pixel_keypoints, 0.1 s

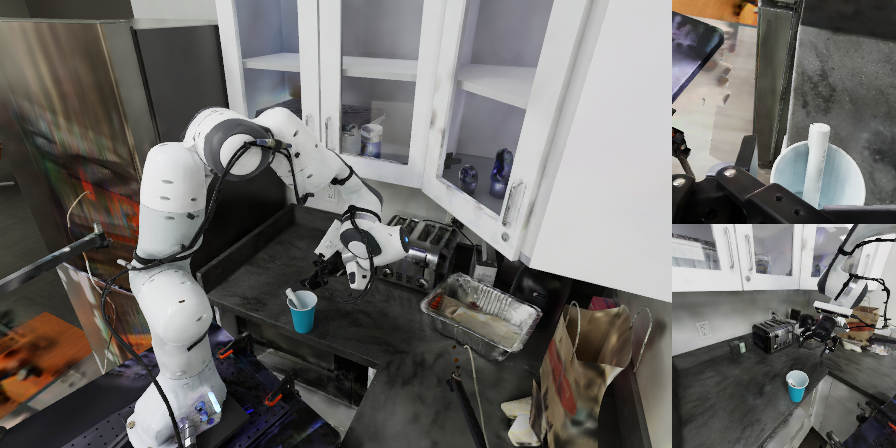R -84 149 1153, -75 32 58, 35 -55 76, 88. Camera 943, 0 -87 -49

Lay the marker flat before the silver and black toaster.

R501569516462595516479564516
